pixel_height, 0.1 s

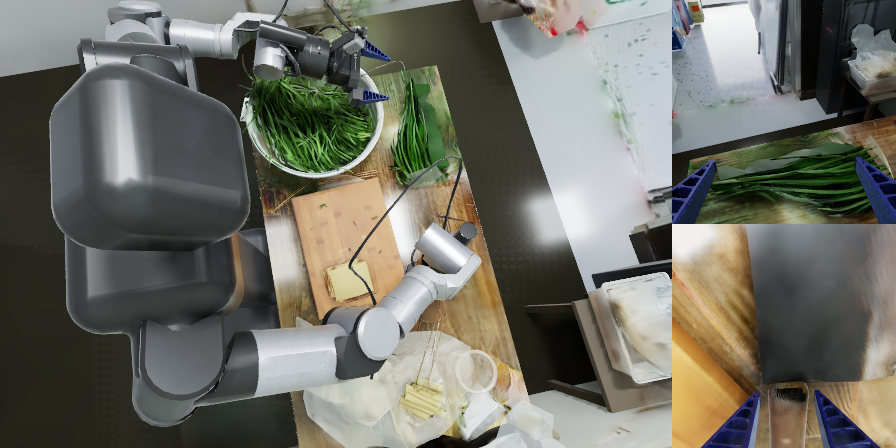R 236 1028 69, 4 99 -10, 96 -7 -27, 41. L 122 805 556, 96 29 -5, -6 1 -100, 103. Camera 1057, 0 97 23, 100 0 0

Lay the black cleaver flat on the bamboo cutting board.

R424292024499498499501
